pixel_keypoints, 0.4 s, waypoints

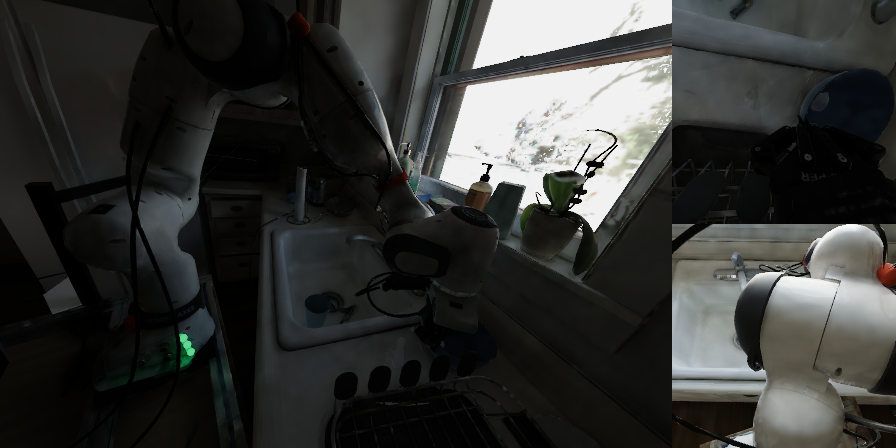R 231 286 504, 3 88 48, 90 -23 36, 4. Camera 498, 11 -90 -42

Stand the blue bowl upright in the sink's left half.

R613602454598661462603656458
